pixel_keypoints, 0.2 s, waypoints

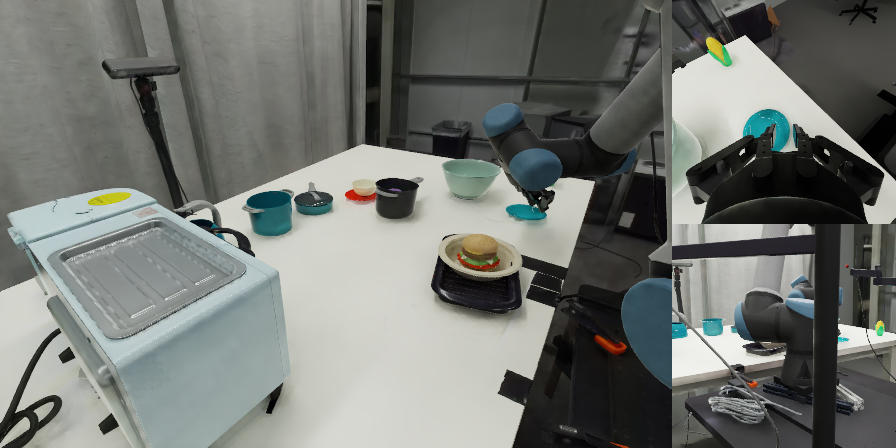R 508 -54 896, 59 56 58, 30 52 -80, 28. Camera 435, -3 -89 -46

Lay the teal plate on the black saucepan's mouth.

R687429508694468503706479510
